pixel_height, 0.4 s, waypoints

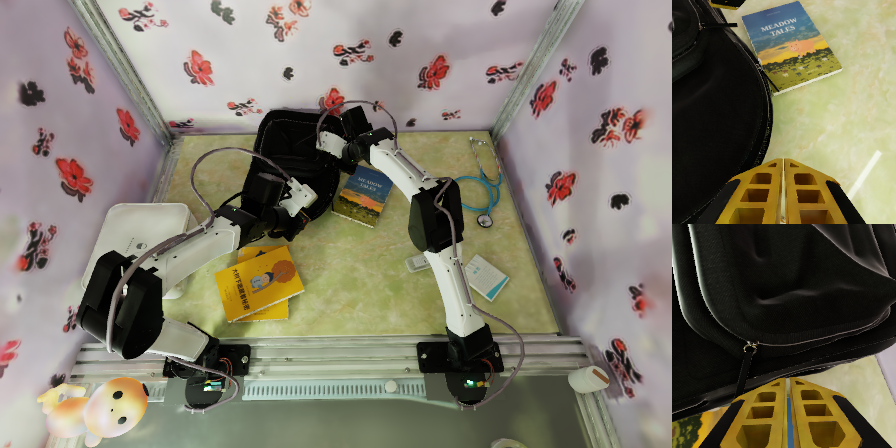R 13 750 667, -36 80 48, 35 -36 86, 0. L -82 726 444, 51 73 47, 68 -1 -73, 0. Camera 846, 0 86 51, 100 0 0

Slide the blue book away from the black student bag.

R342166073493503497500 L304218120499500500500
